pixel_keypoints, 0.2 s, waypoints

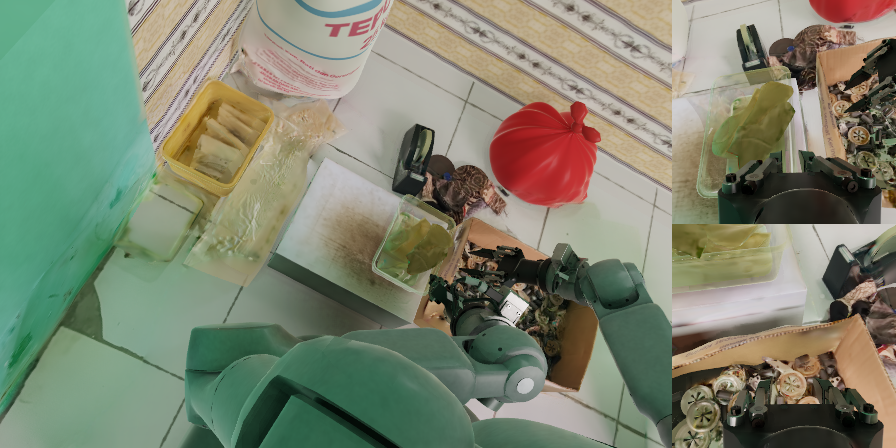R 292 83 1108, -67 -9 74, 55 -74 40, 45. L 187 104 942, -13 -27 95, 80 54 26, 18. Camera 1034, 26 -30 -92

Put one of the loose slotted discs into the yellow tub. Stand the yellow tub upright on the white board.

R682569500624575499639537501 L627622463618589469595566465
